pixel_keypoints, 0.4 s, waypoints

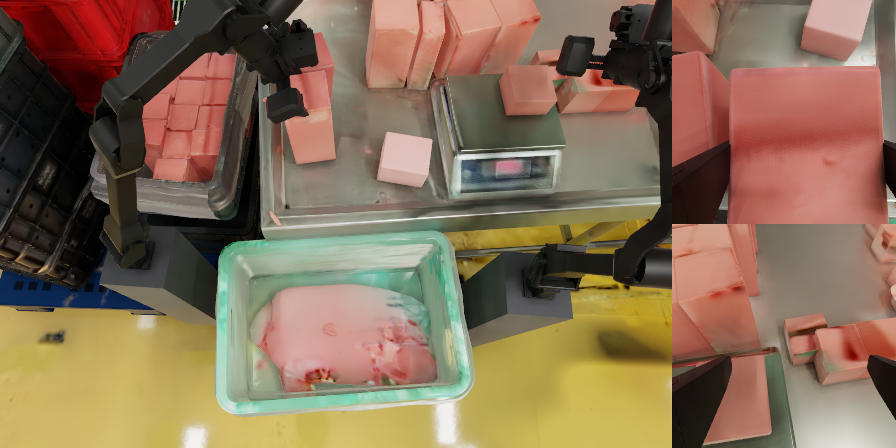R 475 -308 809, 6 -49 87, 100 9 -2, 86. L -67 -249 847, 44 25 86, 13 93 -34, 79. Camera 916, 1 -34 -94

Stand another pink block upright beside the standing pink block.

R795265500732243500790250500 L430253509467327517463289501
